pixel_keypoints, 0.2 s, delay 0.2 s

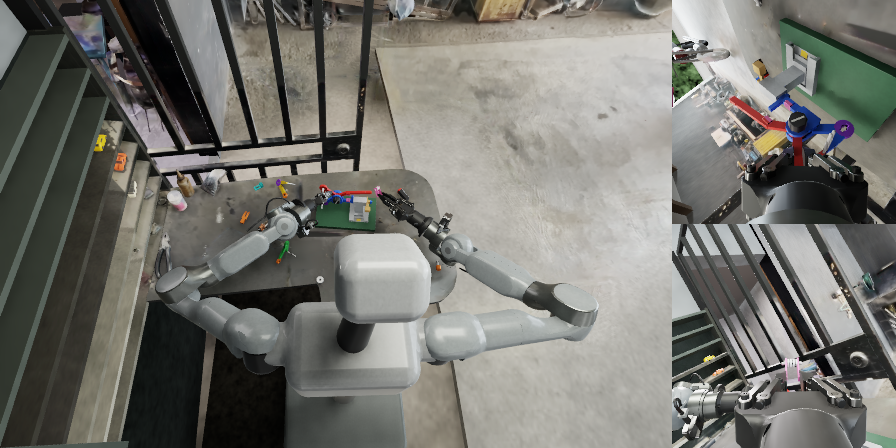R 154 -99 1249, -78 -58 25, 53 -39 76, 19. L -24 -116 1366, 54 -41 73, -68 30 67, 14. Camera 1283, 0 -49 -87

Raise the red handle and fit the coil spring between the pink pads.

R554503520528467532530469522 L475472500492455497496452503
